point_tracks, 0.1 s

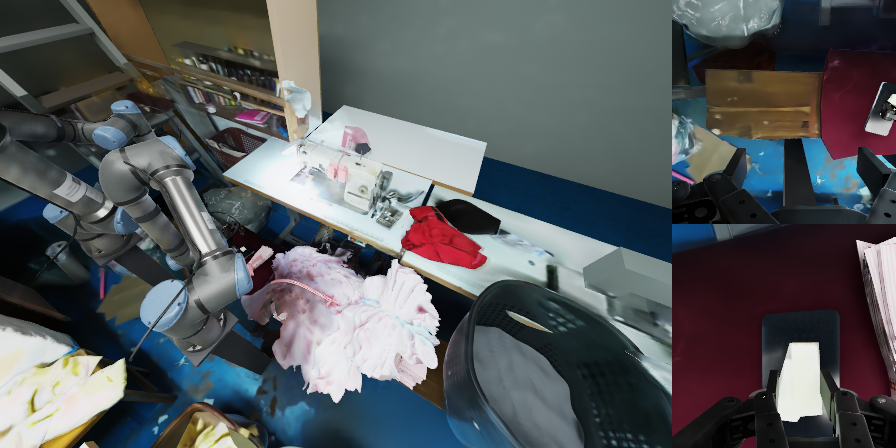R -529 141 1265, 13 49 86, 72 55 -42, 36. L -765 -228 1082, -1 62 79, 88 38 -29, 87. Camera 855, 1 -62 -79
0: (226.6, 240.6, 1.162)
1: (235.7, 247.0, 1.277)
2: (241.3, 253.2, 1.253)
10: (155.4, 152.6, 0.988)
11: (178.9, 178.5, 1.067)
12: (163.3, 171.2, 1.098)

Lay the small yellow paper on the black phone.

0: (225.2, 244.7, 1.164)
1: (236.2, 252.8, 1.272)
2: (238.2, 255.0, 1.263)
10: (155.4, 152.6, 0.988)
11: (179.0, 178.5, 1.067)
12: (163.3, 171.2, 1.098)
